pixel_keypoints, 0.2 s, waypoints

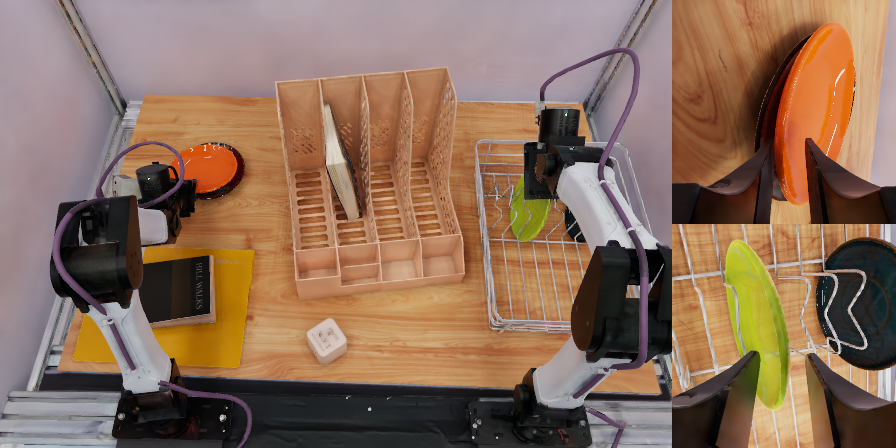R 401 -64 985, 31 -7 95, 95 1 -31, 36. L -317 -79 1131, -17 -38 91, 16 -92 -35, 18. Camera 961, -1 -52 -86

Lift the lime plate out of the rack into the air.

R716454506704453500716452511 L353461490359428497356458493
